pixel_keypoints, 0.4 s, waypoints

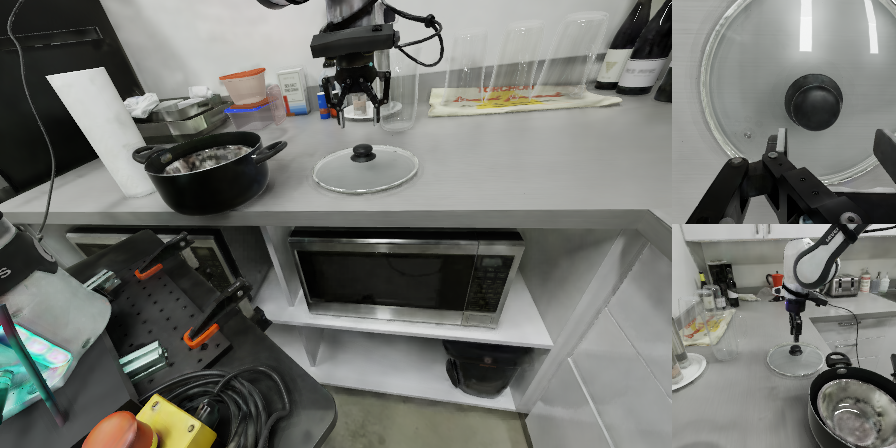R 51 -219 601, 12 79 61, -98 -1 21, 68. Camera 284, -13 -81 -58

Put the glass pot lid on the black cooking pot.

R524306560547389548509391546
